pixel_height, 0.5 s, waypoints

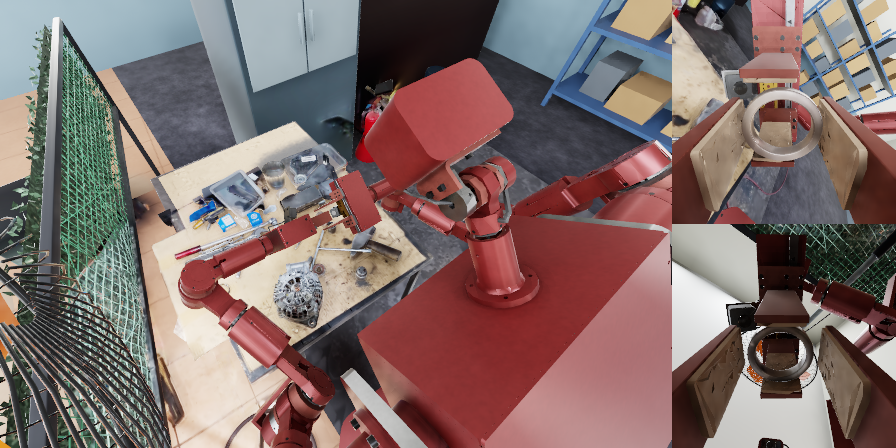R -23 578 431, -72 -25 -65, 44 56 -70, 39. L -33 570 419, 72 27 64, 54 -79 -28, 35. Camera 851, 0 81 58, 100 0 0

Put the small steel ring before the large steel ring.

R332214267501500500508 L311225280496500502465
